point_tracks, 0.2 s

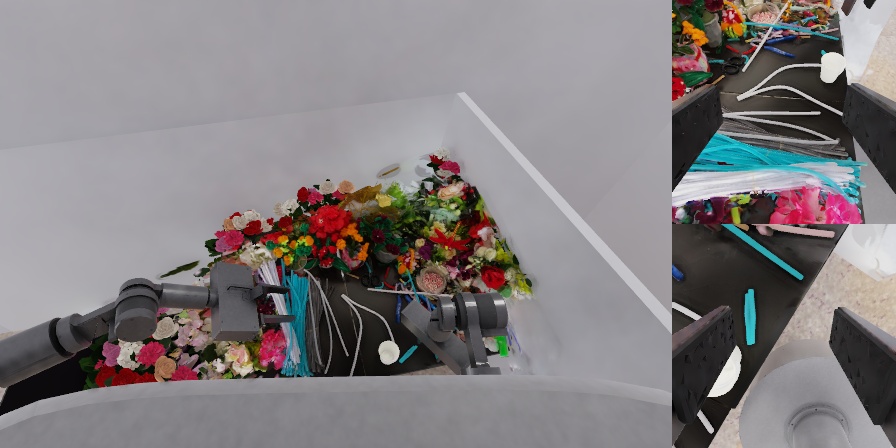R 242 318 818, 16 52 84, 66 57 -48, 52. L -121 194 775, 78 21 59, 27 74 -62, 68. Base. Camera 971, -2 -64 -77
0: (435.3, 338.0, 0.717)
1: (419.8, 337.8, 0.835)
2: (442.4, 359.3, 0.800)
10: (238.4, 300.7, 0.703)
11: (289.2, 321.1, 0.747)
12: (282.7, 288.5, 0.802)
base: (0.000, 0.000, 0.000)

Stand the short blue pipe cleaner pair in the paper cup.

0: (435.3, 337.9, 0.717)
1: (420.0, 338.1, 0.835)
2: (442.1, 359.0, 0.801)
10: (238.5, 300.7, 0.703)
11: (289.2, 321.0, 0.747)
12: (282.7, 288.6, 0.802)
base: (0.008, 0.006, -0.004)
